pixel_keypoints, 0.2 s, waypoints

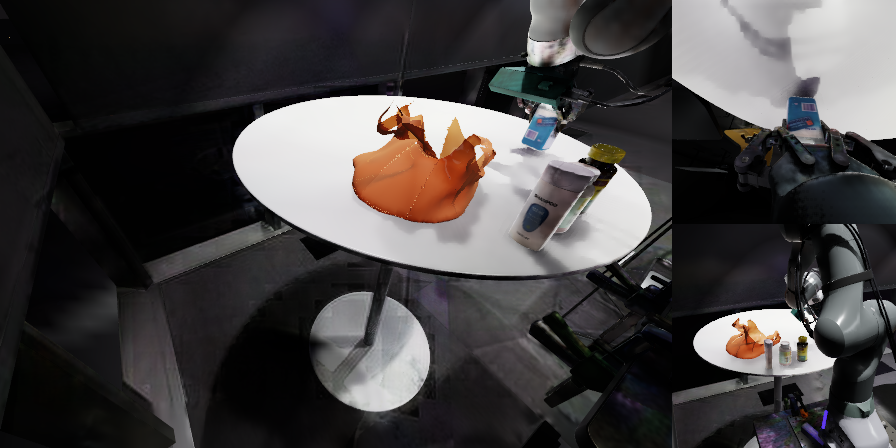R 482 -232 613, 47 50 73, -46 -56 68, 58. Camera 253, 4 -78 -62

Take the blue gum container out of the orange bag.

R711284518715358536698351491
